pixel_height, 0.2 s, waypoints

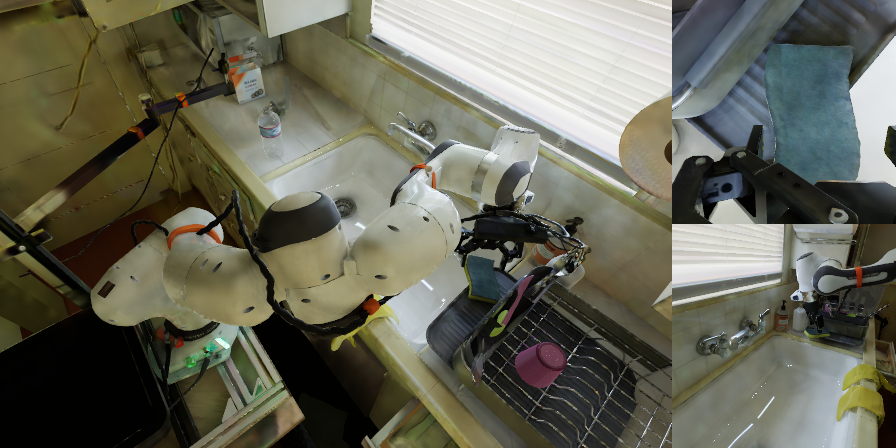R 360 740 439, 1 94 -35, -98 7 16, 88. Camera 1006, 0 79 61, 100 0 0

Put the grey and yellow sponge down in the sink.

R483267264500498501499
